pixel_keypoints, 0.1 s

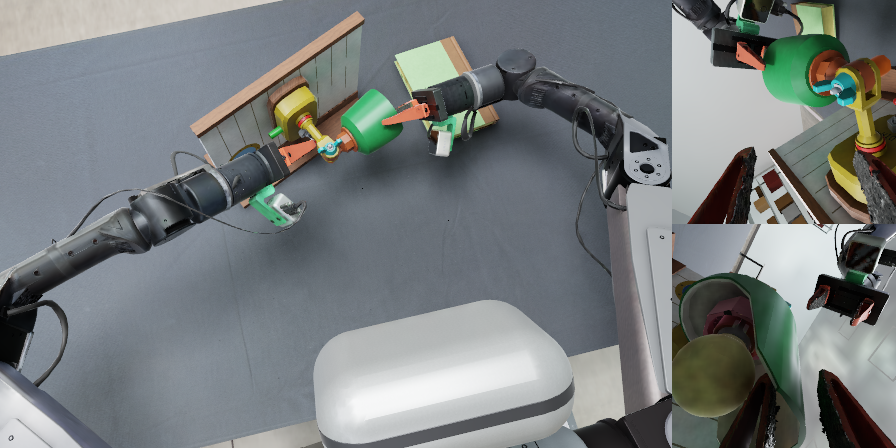R 86 -177 879, -93 35 -9, 18 23 -96, 20. L -57 -114 810, 70 -44 56, -55 18 82, 51. Camera 1029, 0 -27 -96

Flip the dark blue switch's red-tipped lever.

R620304501550338503558340498 L399434500453397498474378502
